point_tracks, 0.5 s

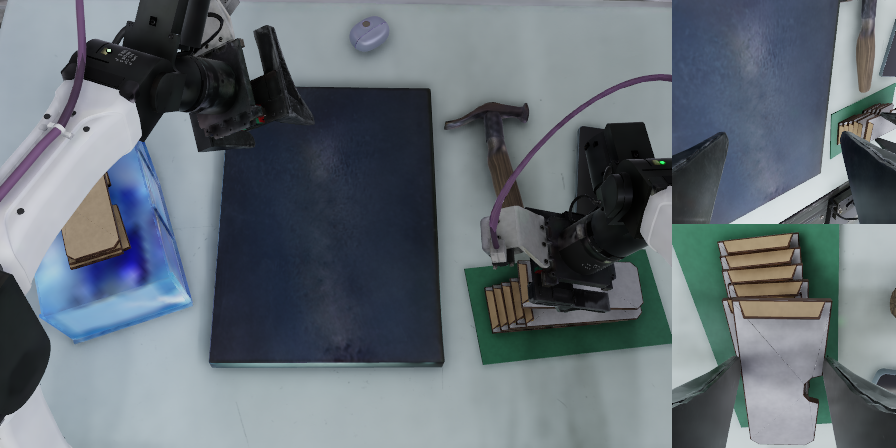R 274 70 851, -33 39 86, 2 -91 42, 62. L -73 -118 813, 51 -8 85, 82 -23 -52, 84. Camera 880, 0 -39 -92
0: (625.2, 245.5, 0.747)
1: (561.9, 312.6, 0.833)
2: (554.2, 250.3, 0.868)
10: (205.6, 118.8, 0.711)
11: (309.6, 110.2, 0.786)
12: (241.3, 136.9, 0.840)

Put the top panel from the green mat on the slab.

0: (565.1, 208.2, 0.748)
1: (496.2, 254.6, 0.848)
2: (519.0, 209.8, 0.872)
10: (205.6, 118.8, 0.711)
11: (309.7, 110.2, 0.786)
12: (241.2, 136.9, 0.840)
